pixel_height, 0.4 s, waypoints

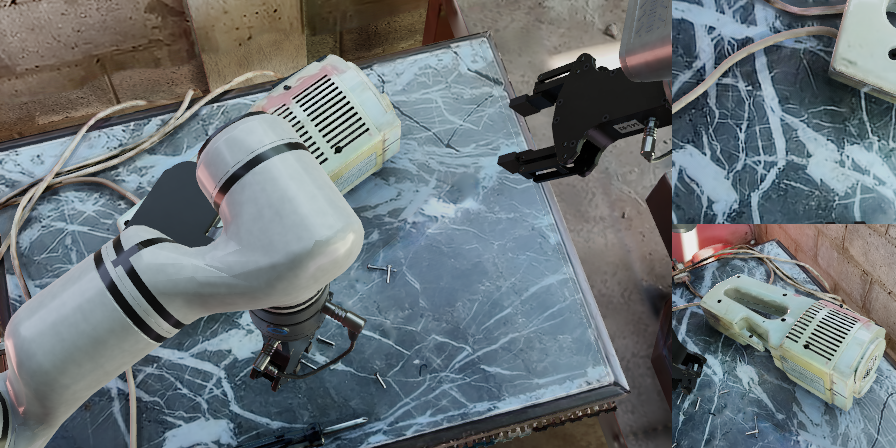R 143 638 333, -59 79 15, 24 -1 97, 45. L -34 770 195, 0 100 0, 49 0 87, 15. Camera 790, 0 93 38, 100 0 0

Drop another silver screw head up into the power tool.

R524133152500500500501 L297357008500500500501
